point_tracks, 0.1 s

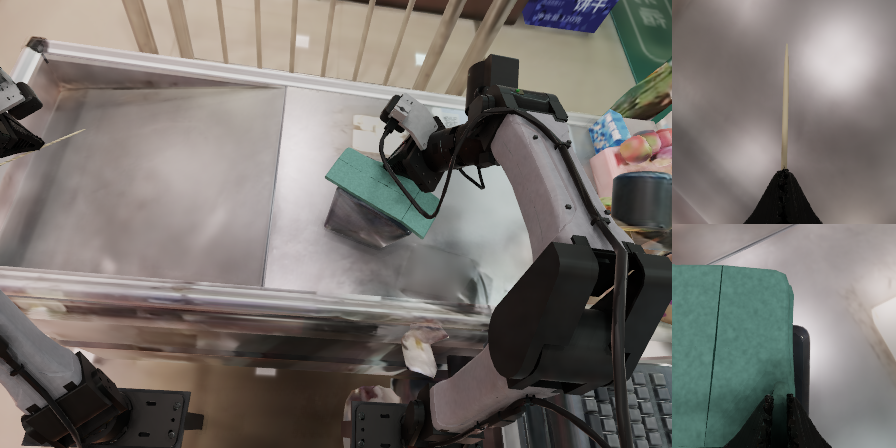R 90 -96 679, -61 8 79, 49 -74 46, 9. L -489 -130 679, 33 6 94, 62 74 -26, 1. Camera 708, 14 -43 -89
0: (453.2, 148.6, 0.585)
1: (387.7, 170.9, 0.673)
2: (395.4, 159.0, 0.686)
10: (-54.8, 122.8, 0.566)
11: (37.3, 148.5, 0.676)
12: (31.6, 139.5, 0.682)

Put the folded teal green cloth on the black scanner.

0: (454.0, 147.9, 0.582)
1: (387.2, 166.8, 0.669)
2: (392.3, 158.2, 0.678)
10: (-54.8, 122.8, 0.566)
11: (37.2, 148.3, 0.677)
12: (31.8, 139.8, 0.682)
